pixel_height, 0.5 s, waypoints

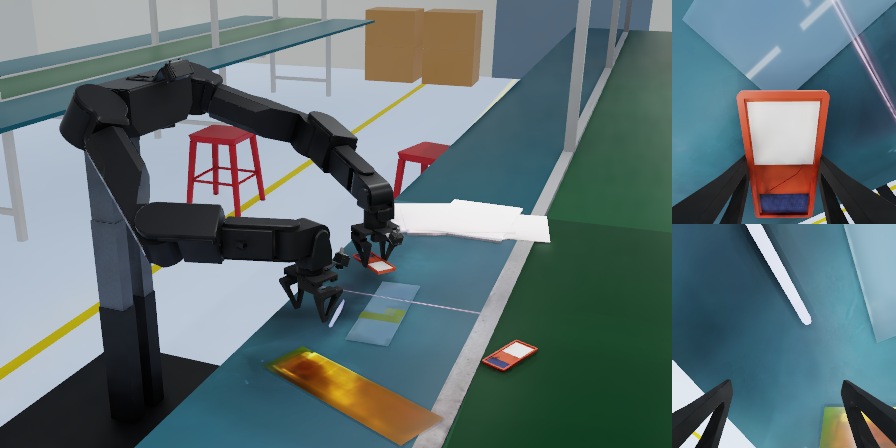R -53 745 1512, 0 100 1, 70 1 -72, 83. L 94 747 1787, 0 100 0, -87 0 -49, 52. Base. Camera 793, 0 34 94, 100 0 0

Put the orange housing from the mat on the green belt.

R311310048500500500501 L374261046500501500459 B500500500
